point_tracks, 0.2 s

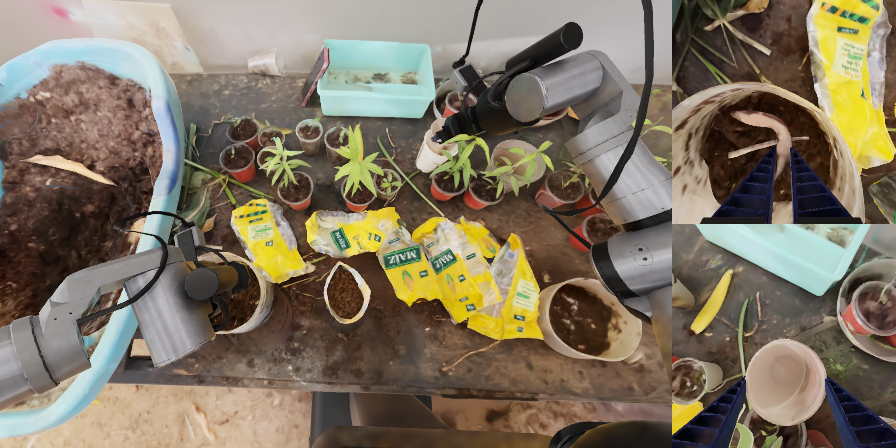R 265 -219 692, -23 -13 96, 89 -44 15, 77. L -220 121 609, -11 8 99, 90 -41 13, 16. Camera 732, 0 -33 -94
0: (484.0, 121.1, 0.576)
1: (430.6, 139.7, 0.685)
2: (464.6, 123.7, 0.699)
10: (213.2, 290.8, 0.491)
11: (239.0, 278.3, 0.612)
12: (222.5, 285.9, 0.607)

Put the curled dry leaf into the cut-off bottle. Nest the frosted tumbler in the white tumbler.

0: (479.9, 126.7, 0.591)
1: (429.0, 144.0, 0.700)
2: (461.1, 128.7, 0.714)
10: (216.5, 292.1, 0.503)
11: (240.3, 280.4, 0.624)
12: (225.6, 287.1, 0.619)
